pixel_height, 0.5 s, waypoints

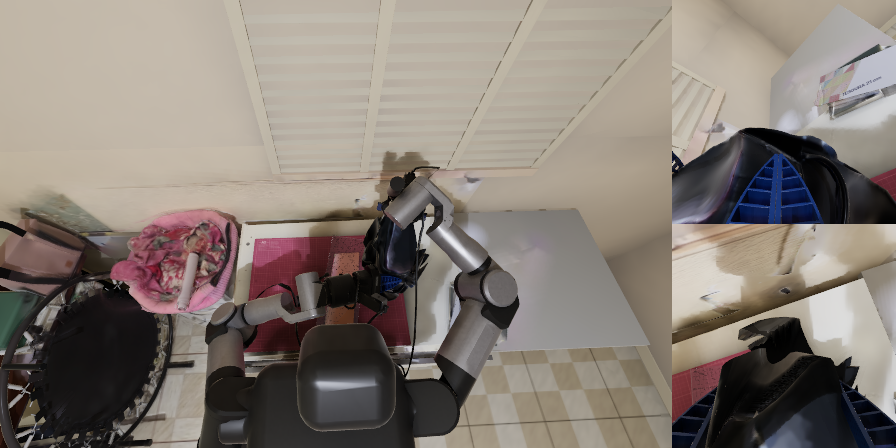R 216 821 507, 12 88 46, 96 1 -26, 87. L 194 859 291, 94 24 25, -1 74 -67, 0. Camera 1115, 1 87 49, 100 -1 0

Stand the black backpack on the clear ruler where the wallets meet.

R377229290499516499461 L362288265502515498500
